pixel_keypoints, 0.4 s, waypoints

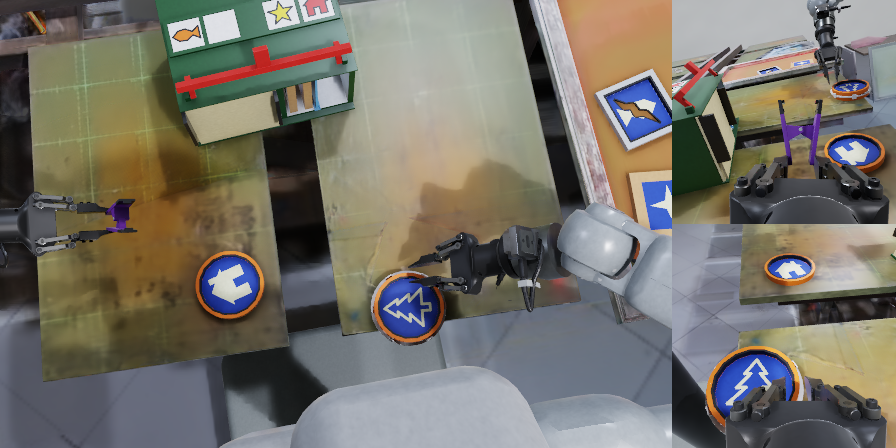R 125 80 1117, -70 20 68, -5 -97 24, 24. L -338 -4 1056, 91 -5 40, 9 99 -7, 30. Camera 1153, 0 -24 -97

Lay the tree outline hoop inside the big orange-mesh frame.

R637558511575594510574558509 L191502500279505501278486499
